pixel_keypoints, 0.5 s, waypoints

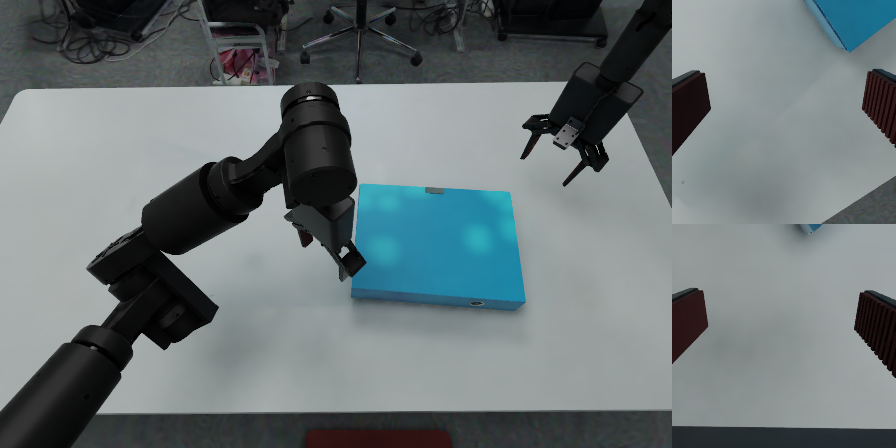R 413 -109 795, 2 48 88, -71 -61 35, 84. L -18 62 706, 2 48 88, 72 60 -35, 84. Camera 773, -1 -48 -88

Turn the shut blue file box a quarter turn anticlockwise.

done
